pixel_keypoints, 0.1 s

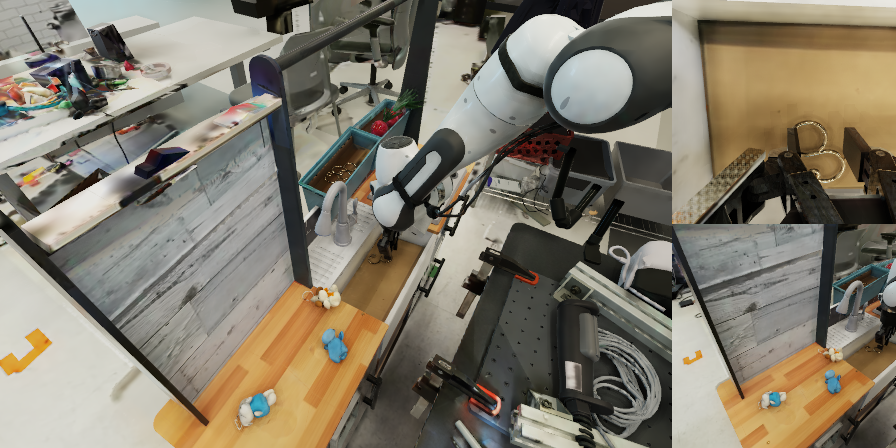R 154 76 960, 8 73 68, -48 62 -62, 38. Camera 800, 0 -70 -71

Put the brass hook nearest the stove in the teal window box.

R555500521557531526549559516
